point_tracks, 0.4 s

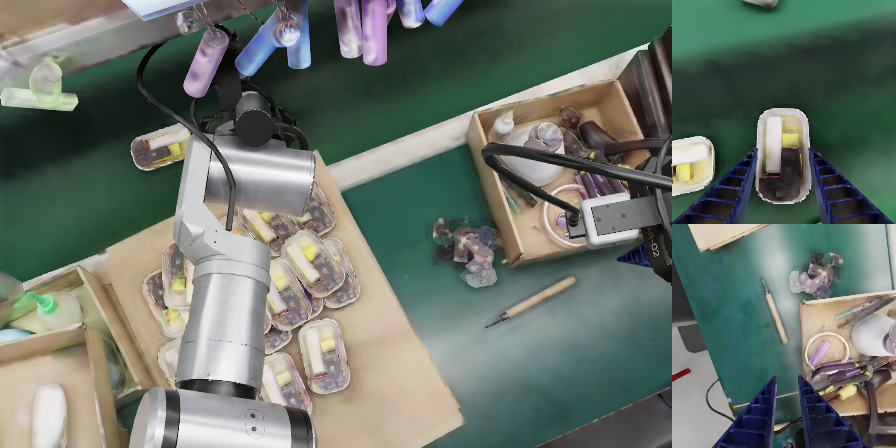R 300 23 752, -21 33 92, -16 -94 30, 23. L -118 -135 945, -12 -36 93, 98 -17 6, 51. Camera 879, 0 -31 -95
0: (697.6, 205.2, 0.642)
1: (626.7, 265.6, 0.746)
2: (615.1, 226.5, 0.759)
10: (246.6, 145.3, 0.834)
11: (273.2, 117.4, 0.947)
12: (219.8, 126.2, 0.943)

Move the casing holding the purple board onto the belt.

0: (697.6, 205.3, 0.642)
1: (626.7, 265.6, 0.746)
2: (615.2, 226.5, 0.759)
10: (248.2, 147.7, 0.840)
11: (272.4, 120.3, 0.953)
12: (223.2, 128.2, 0.949)
